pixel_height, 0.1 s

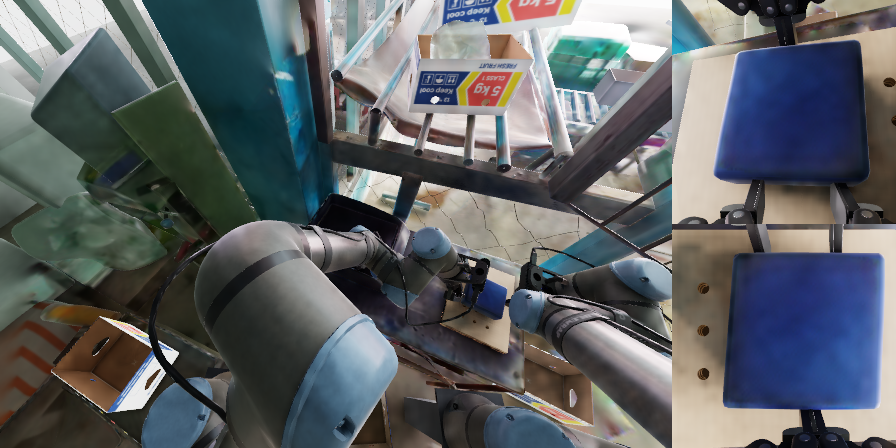R 475 714 196, -19 97 15, 45 -5 89, 0. L 364 721 248, 57 82 -7, -44 23 -87, 46. Camera 778, -3 83 56, 100 4 0

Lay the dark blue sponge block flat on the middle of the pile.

R508304060500500500500 L463288052500500500499
